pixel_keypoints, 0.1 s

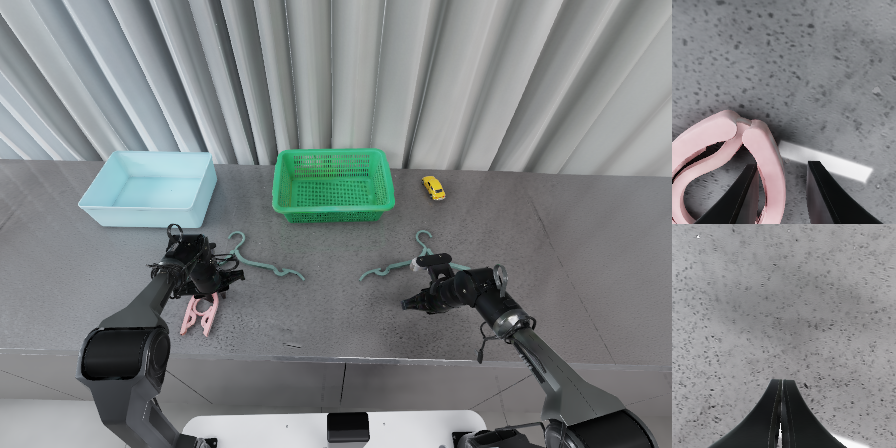R 209 190 779, -18 38 91, 97 -11 23, 0. L -305 182 842, -2 63 78, 94 -26 23, 26. Camera 788, 2 -63 -78

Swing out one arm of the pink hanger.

R612606500 L368573503385608499377611506
